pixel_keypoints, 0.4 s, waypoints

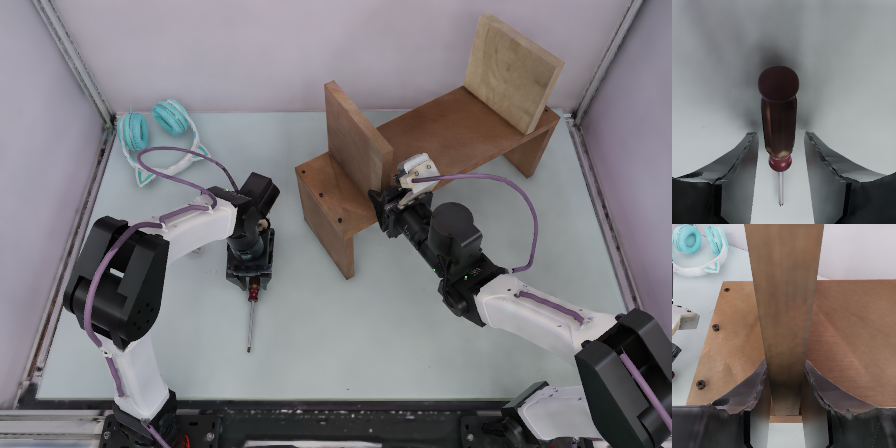R 73 -55 891, -52 -70 49, 85 -46 26, 19. L -162 115 1036, 2 43 90, 100 -1 -2, 35. Camera 949, -2 -54 -84

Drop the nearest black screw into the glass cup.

R585527500538455503547448497 L405524383441547399408542408
